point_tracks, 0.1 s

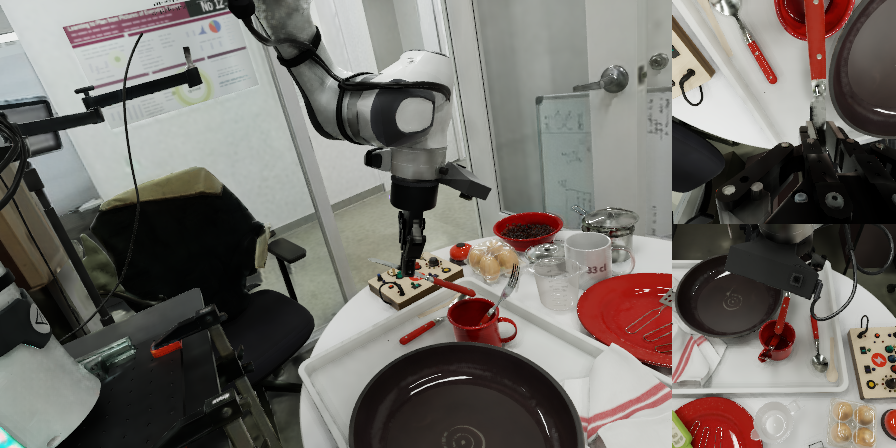R 124 76 696, -1 93 36, -1 36 -93, 15. Camera 551, -27 -90 -35
0: (412.7, 201.9, 0.653)
1: (405.5, 262.8, 0.713)
2: (408.8, 272.2, 0.680)

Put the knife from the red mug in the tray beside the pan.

0: (413.7, 201.7, 0.654)
1: (407.2, 264.5, 0.707)
2: (409.1, 269.8, 0.688)
